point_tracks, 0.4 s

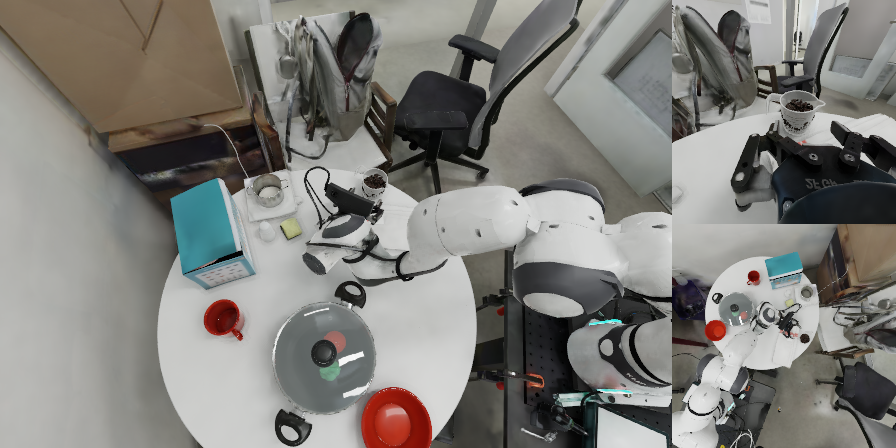R 98 -90 973, 45 -56 70, 88 43 -22, 88. Camera 903, 1 -46 -89
0: (351.5, 215.8, 0.889)
1: (352.0, 188.2, 0.985)
2: (383.0, 202.3, 0.962)

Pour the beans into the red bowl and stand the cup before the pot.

0: (354.4, 210.9, 0.909)
1: (354.5, 184.4, 1.005)
2: (385.1, 198.1, 0.981)
